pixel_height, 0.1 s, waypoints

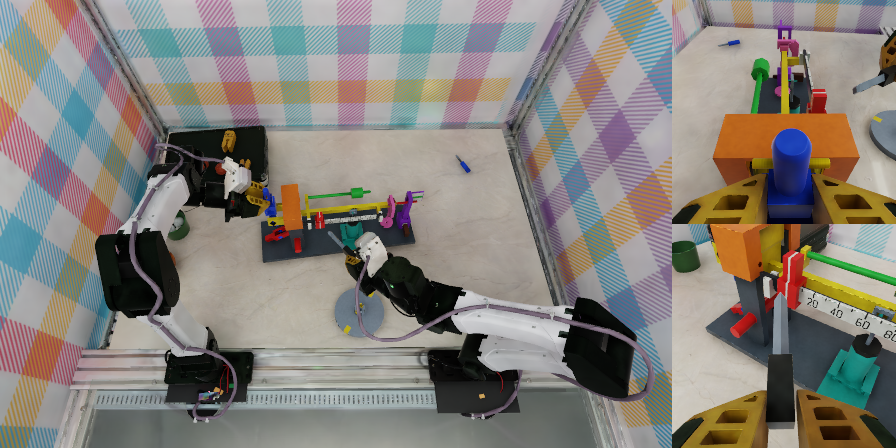R 30 801 375, -62 38 69, 74 -1 67, 12. L -172 749 498, 93 34 12, 13 0 -99, 20. Camera 960, -1 87 50, 100 1 0

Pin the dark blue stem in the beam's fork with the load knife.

R353257158499501500488 L266201206501499500480
